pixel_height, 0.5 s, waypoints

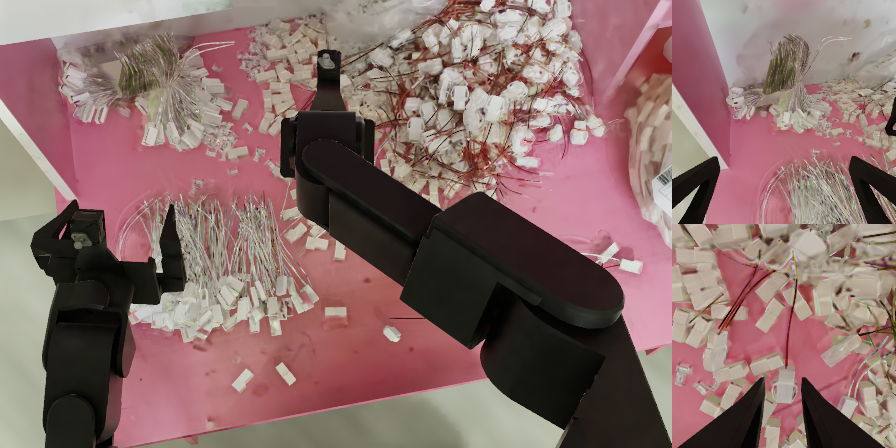R -9 1033 440, 0 95 30, 100 0 -2, 28. L -223 935 333, 5 34 94, 100 0 -5, 99. Camera 1053, 0 95 33, 100 0 0

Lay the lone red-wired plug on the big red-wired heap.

R329158018500500500496 L124216117
